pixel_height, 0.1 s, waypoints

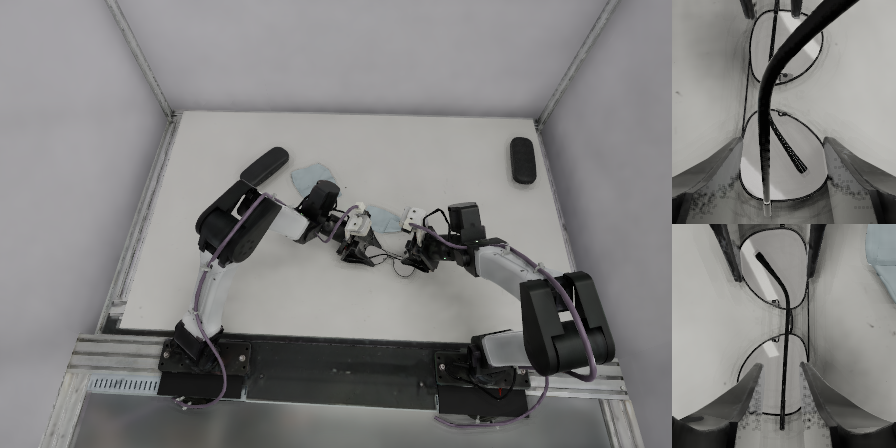R 154 906 426, -74 59 31, 41 3 91, 22. L 80 942 450, 90 25 -37, -38 0 -92, 50. Camera 960, -1 87 49, 100 2 0

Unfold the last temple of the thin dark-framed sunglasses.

R406255051498501492501 L373255013498501501457
